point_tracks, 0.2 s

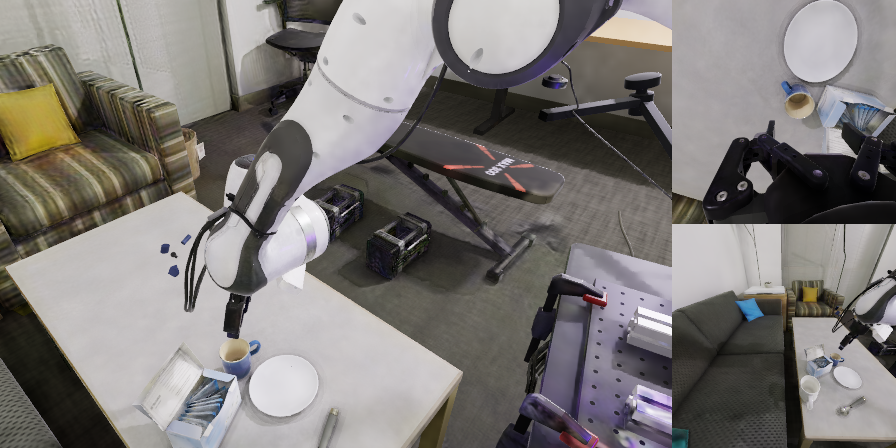R -185 181 807, -20 79 58, -7 58 -81, 88. Camera 779, 0 -81 -58
0: (244.6, 273.2, 0.738)
1: (246.5, 298.1, 0.851)
2: (232.2, 341.1, 0.763)

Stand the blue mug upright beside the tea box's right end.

0: (244.2, 273.5, 0.739)
1: (246.3, 298.2, 0.852)
2: (232.0, 341.3, 0.764)
